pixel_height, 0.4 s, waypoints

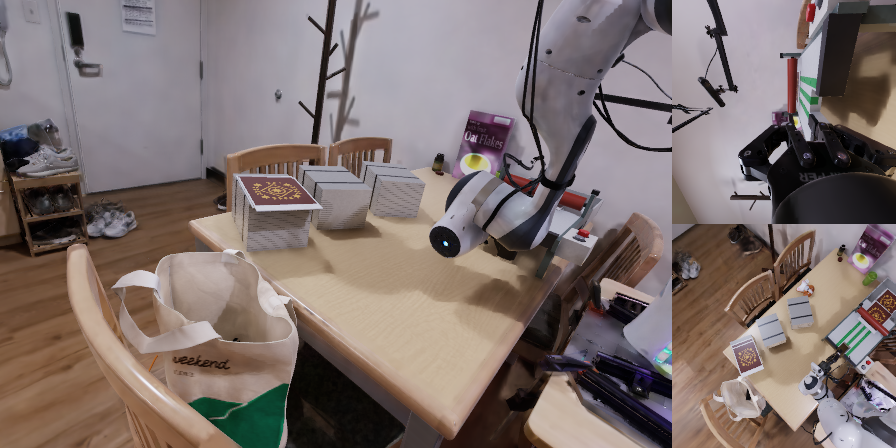R 495 286 868, 68 -3 74, 1 100 3, 31. Camera 439, 7 42 90, 99 -15 0

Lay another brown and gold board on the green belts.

R492195187499487499499
